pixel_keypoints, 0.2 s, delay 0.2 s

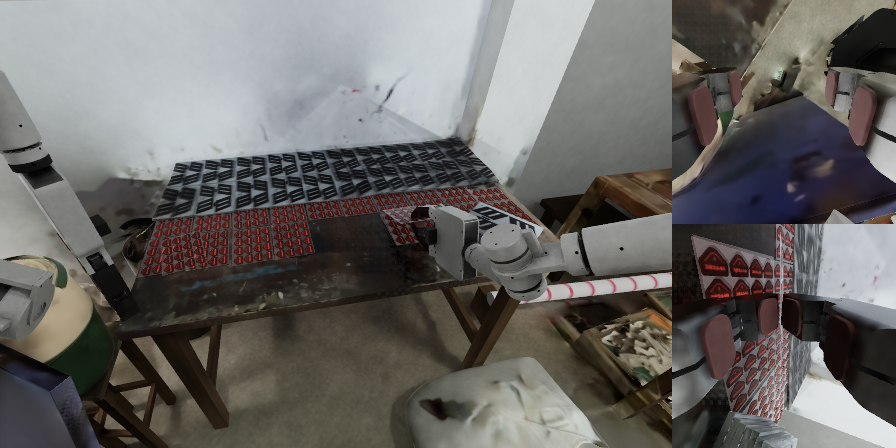R 248 -17 990, -20 -29 94, -5 -95 -30, 15. L -431 144 630, 2 81 59, 74 39 -55, 102. Base. Camera 698, 0 -77 -64

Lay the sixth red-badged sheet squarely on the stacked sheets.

R597509506577503506578490510 L254540500294634500272586500 B500500500
